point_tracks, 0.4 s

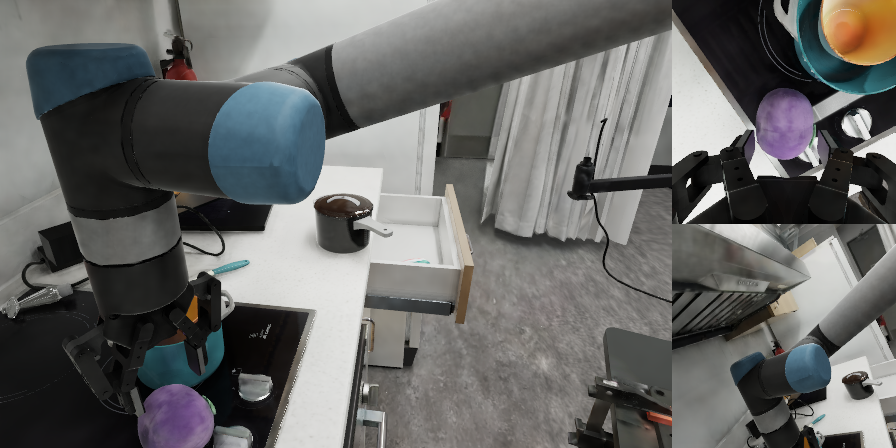R -167 153 419, -1 89 45, 65 -34 68, 56. Camera 614, 0 -89 -45
0: (141.7, 277.4, 0.364)
1: (128.4, 403.3, 0.393)
2: (200.0, 357.4, 0.444)

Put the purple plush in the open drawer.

0: (147.4, 303.4, 0.377)
1: (119.9, 434.8, 0.395)
2: (214.2, 369.1, 0.467)
